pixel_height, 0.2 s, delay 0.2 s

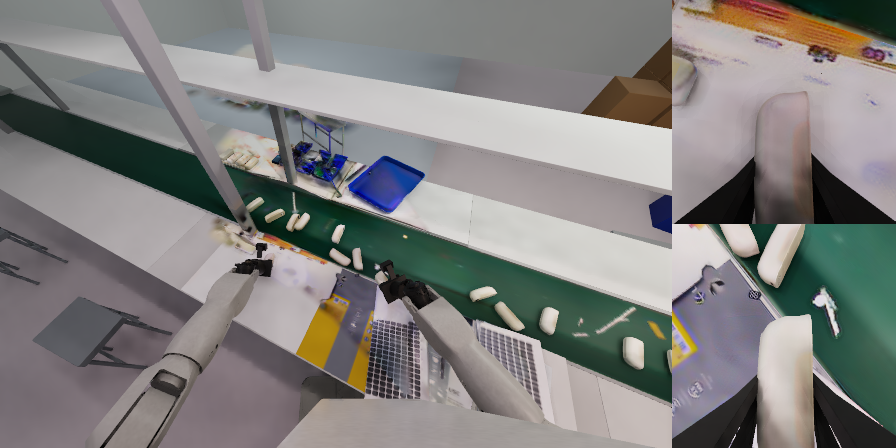R 191 817 307, -25 84 48, 89 0 46, 39. L -320 897 431, 5 84 54, 99 0 -10, 39. Base. Camera 918, 0 80 60, 100 0 0

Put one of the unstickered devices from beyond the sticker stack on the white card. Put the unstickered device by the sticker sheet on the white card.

R355288098500473500461 L267265020500500500516
